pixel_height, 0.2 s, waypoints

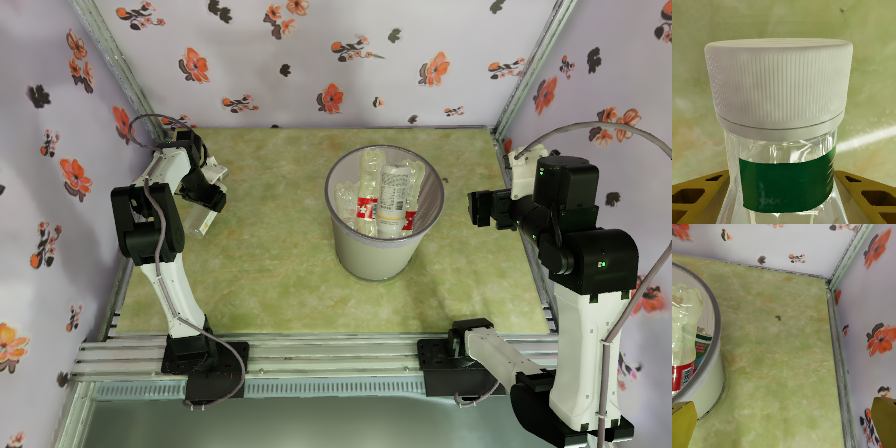R 308 537 381, 8 60 80, 98 -19 5, 93. L -357 873 580, 0 100 10, 92 4 -38, 48. Camera 942, 0 86 51, 100 0 0

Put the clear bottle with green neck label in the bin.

R509194405500500500501 L215190128513499500494
